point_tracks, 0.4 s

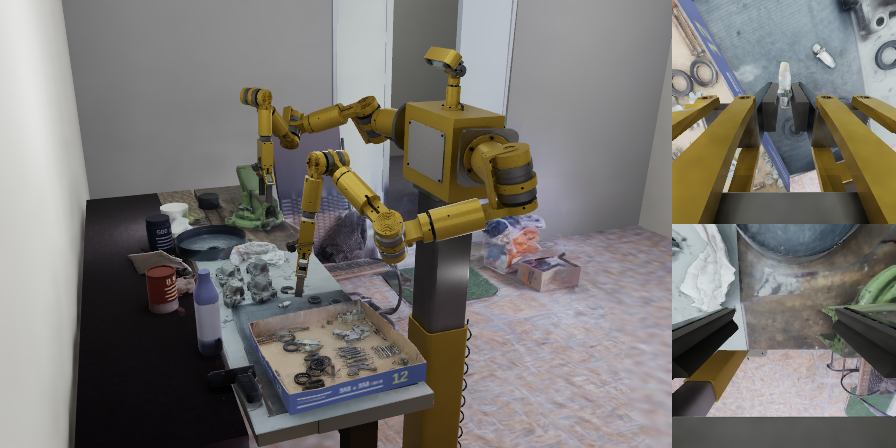R -261 -86 2287, -3 95 31, -34 -30 89, 91. L -104 187 1761, -14 93 34, 2 -35 94, 13. Camera 869, 0 -94 -34
0: (265.3, 168.9, 2.251)
1: (269.2, 204.7, 2.238)
2: (262.0, 196.8, 2.337)
10: (304.6, 251.2, 1.720)
11: (299.8, 287.1, 1.777)
12: (299.0, 292.2, 1.746)

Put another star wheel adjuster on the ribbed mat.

0: (265.0, 168.4, 2.250)
1: (268.9, 204.2, 2.237)
2: (261.8, 196.3, 2.336)
10: (300.9, 262.7, 1.775)
11: (296.3, 297.8, 1.829)
12: (295.6, 301.9, 1.804)
